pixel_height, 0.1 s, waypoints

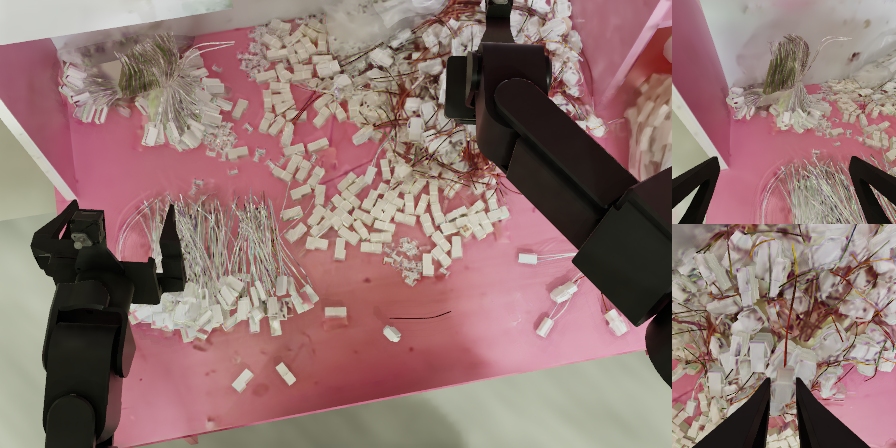R 166 967 478, 1 95 30, 100 0 -5, 19. L -223 935 333, 5 34 94, 100 0 -5, 99. Camera 1053, 0 95 33, 100 0 0

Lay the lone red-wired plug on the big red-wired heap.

R483103085500500500513 L126215118496505504461
